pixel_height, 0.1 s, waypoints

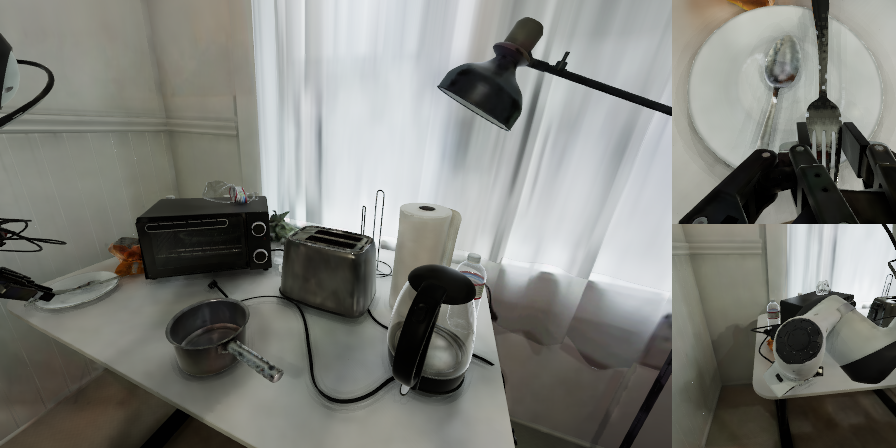R -700 415 572, 40 75 53, 80 0 -60, 27. Camera 460, 1 34 94, 100 -4 0

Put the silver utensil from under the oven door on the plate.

R042295043499498500474
